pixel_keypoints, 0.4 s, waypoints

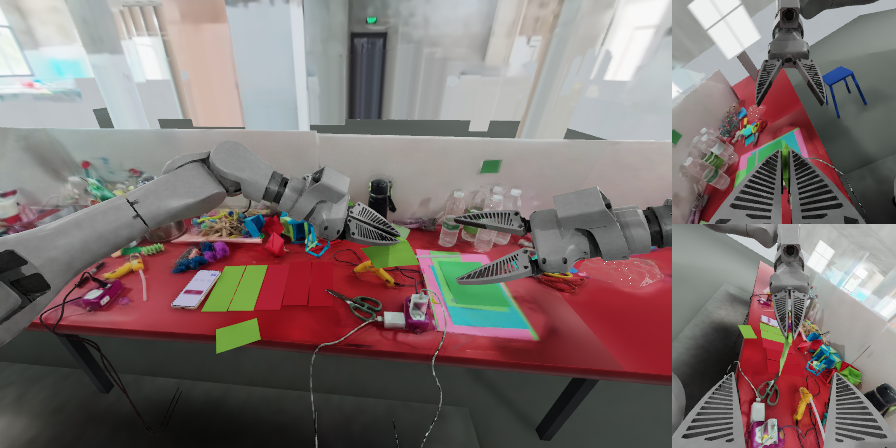R 239 47 518, -79 17 59, 19 -84 50, 119. L 116 27 558, 89 37 26, -20 84 -50, 8. Base. Camera 612, -1 -87 -50

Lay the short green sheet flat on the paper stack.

R656538581590596579593504567 L505488502555527503557514496 B500500500
